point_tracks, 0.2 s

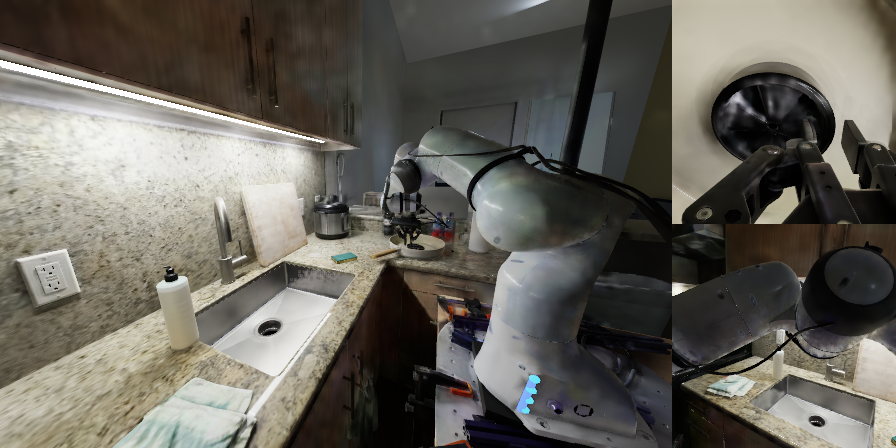R 398 106 1167, 12 92 37, -82 -12 56, 25. Camera 429, -2 -97 -24
0: (408.3, 223.2, 1.122)
1: (412.4, 244.0, 1.154)
2: (404.1, 242.6, 1.180)

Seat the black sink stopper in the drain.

0: (408.3, 223.2, 1.122)
1: (410.1, 243.6, 1.161)
2: (406.4, 243.0, 1.173)
